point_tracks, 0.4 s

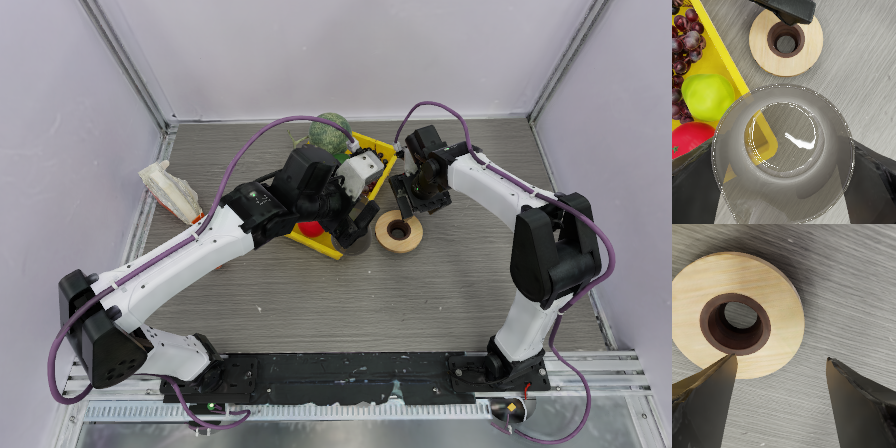R 198 -29 895, -8 21 97, 94 -32 15, 64. L 32 -19 719, 67 -8 74, 56 71 -43, 71. Camera 853, -3 -50 -87
0: (434.1, 198.6, 0.778)
1: (401.5, 217.6, 0.889)
2: (432.9, 206.8, 0.901)
10: (308.1, 218.5, 0.631)
11: (366.4, 230.8, 0.700)
12: (339.5, 198.4, 0.739)

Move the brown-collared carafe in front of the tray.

0: (434.1, 198.6, 0.778)
1: (401.6, 217.6, 0.889)
2: (432.8, 206.8, 0.901)
10: (331.8, 268.2, 0.662)
11: (382.4, 274.0, 0.731)
12: (371.1, 253.5, 0.754)
